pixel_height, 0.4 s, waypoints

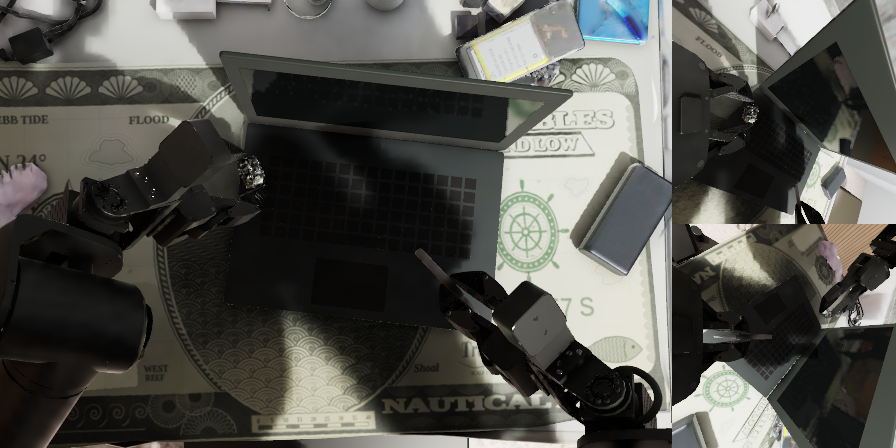R 149 761 -18, -41 80 43, 73 0 68, 10. L -95 768 119, 50 80 32, 54 0 -84, 44. Camera 848, 1 100 7, 100 -1 0

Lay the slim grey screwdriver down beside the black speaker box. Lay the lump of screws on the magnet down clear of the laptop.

R552299064500508499490 L167140056500519502456
